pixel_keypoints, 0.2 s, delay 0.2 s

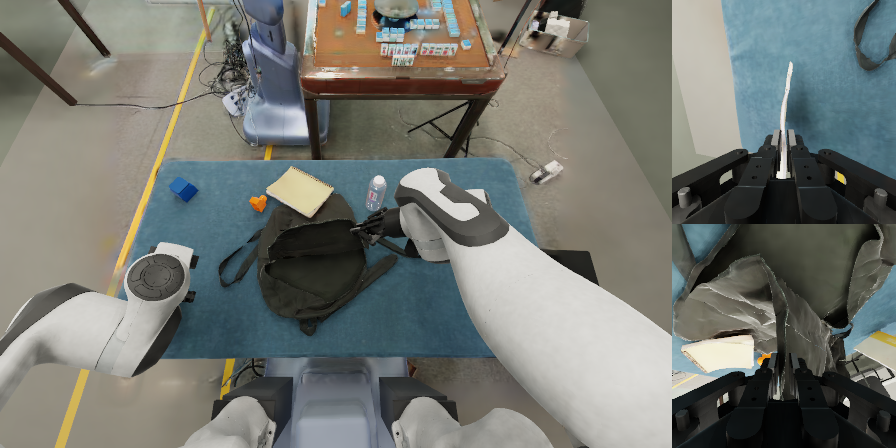R 62 14 740, -72 14 68, -44 67 -60, 10. L -417 174 652, -49 30 82, 87 28 42, 5. Camera 890, -1 -39 -92

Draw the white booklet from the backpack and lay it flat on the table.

R560498500523504496521511504 L376613607362615570356614570
